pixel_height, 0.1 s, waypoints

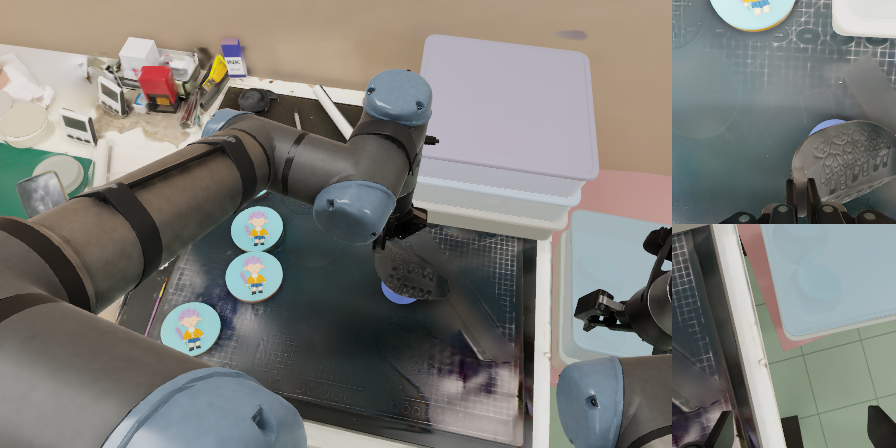R 387 710 268, 7 98 16, 91 0 -41, 88. L 68 740 437, 0 100 0, 99 0 -13, 10. Camera 875, 0 85 53, 100 0 0

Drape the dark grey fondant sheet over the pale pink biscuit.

R620337165500500500500 L372245118500500500499
